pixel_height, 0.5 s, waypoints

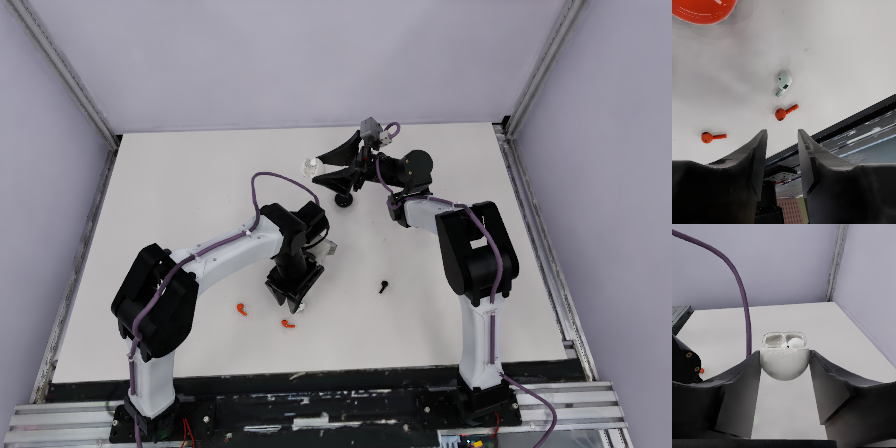R -32 682 533, -98 -20 8, 8 -1 100, 49. L -100 859 302, 9 99 -14, 79 -16 -59, 31. Camera 918, 0 86 50, 100 0 0

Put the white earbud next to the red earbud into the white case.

R321170223489500497458 L305297058516575509501
